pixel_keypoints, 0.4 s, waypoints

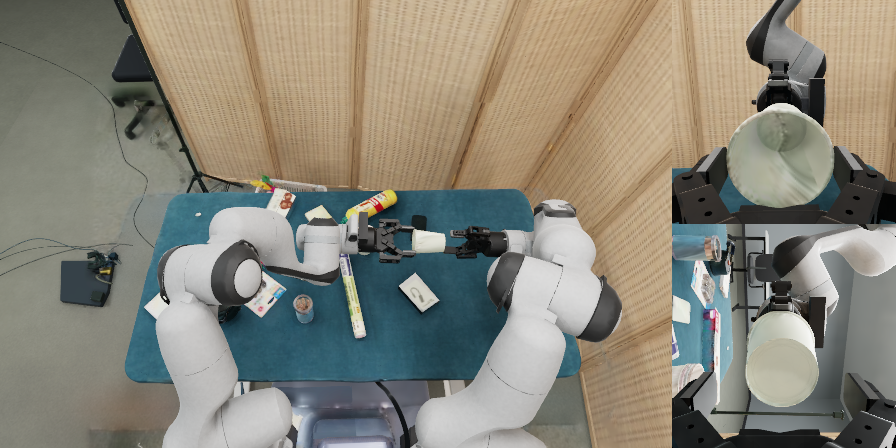R 329 53 1158, -100 -5 3, 0 -55 -84, 85. L 220 51 1159, 100 3 -4, -5 83 -55, 71. Camera 1249, -1 -55 -83

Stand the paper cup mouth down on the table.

R629529499586536490590517512 L533525501575545503573509499
